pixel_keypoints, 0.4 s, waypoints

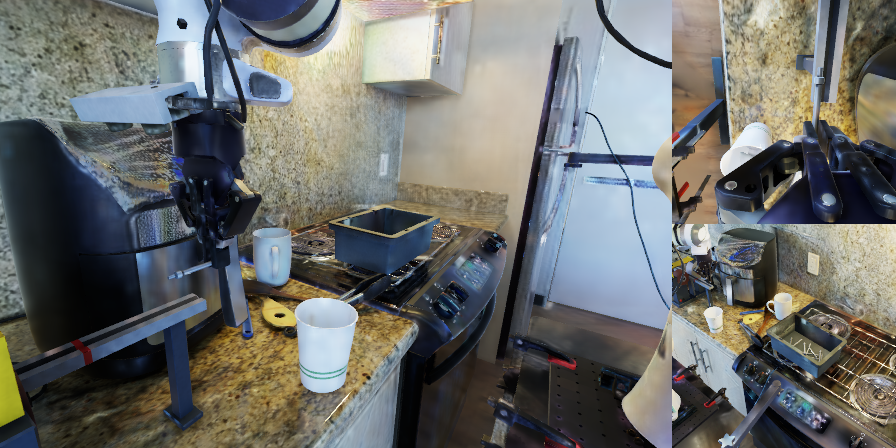R -142 38 387, -4 96 26, -84 -18 52, 6. Camera 319, 3 -97 -25

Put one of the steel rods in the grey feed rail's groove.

R315431413333597422323590418
